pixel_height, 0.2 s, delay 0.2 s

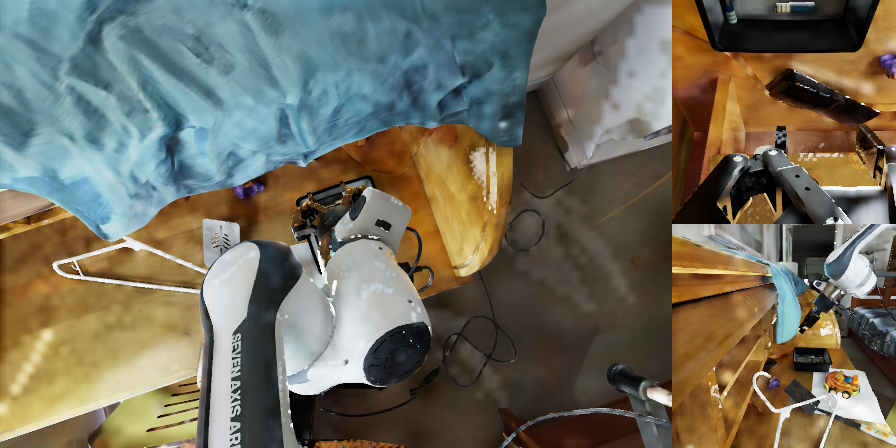R -13 588 114, -20 79 58, -95 -1 -32, 48. Camera 773, 0 99 10, 100 0 0

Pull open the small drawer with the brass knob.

R328179205508501502499
